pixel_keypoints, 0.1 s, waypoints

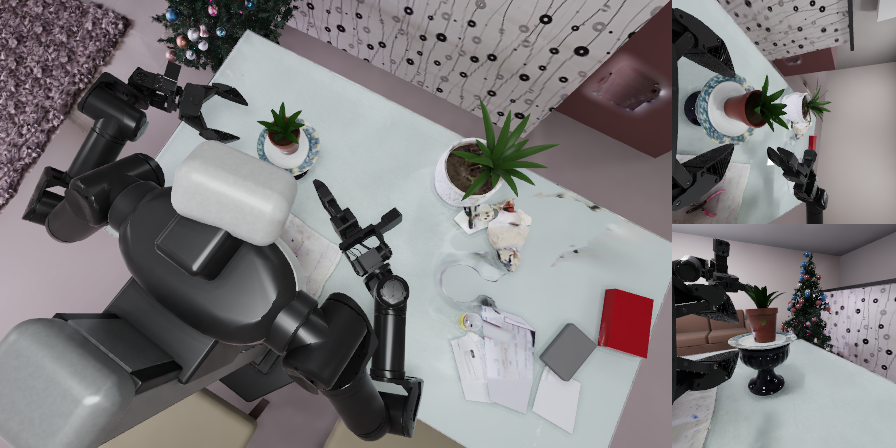R -49 -99 1050, -53 -74 42, 15 41 90, 40. L -232 -264 1017, 90 24 37, -16 96 -22, 92. Camera 1199, 0 -22 -97

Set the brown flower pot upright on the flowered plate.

done
